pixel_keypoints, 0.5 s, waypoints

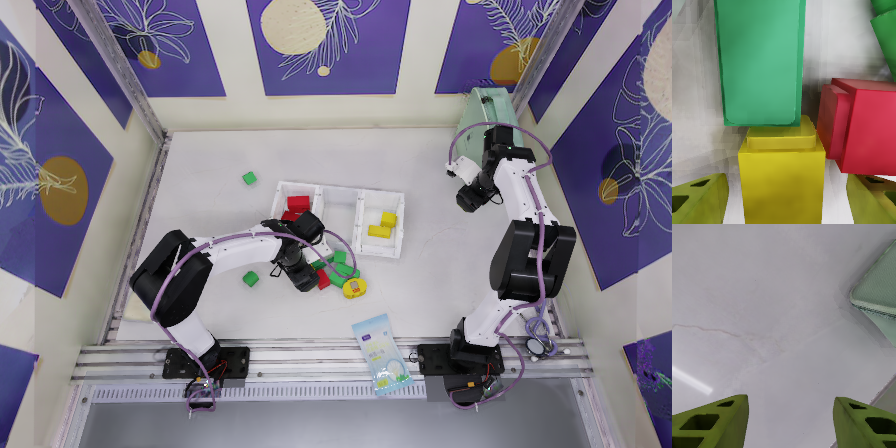R 360 -69 975, 5 23 97, 74 -67 12, 40. L -89 134 991, 14 43 89, 57 70 -43, 57. Camera 946, -1 -50 -86

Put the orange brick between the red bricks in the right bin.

R650438500627472500643450500 L455550497470581507463565489
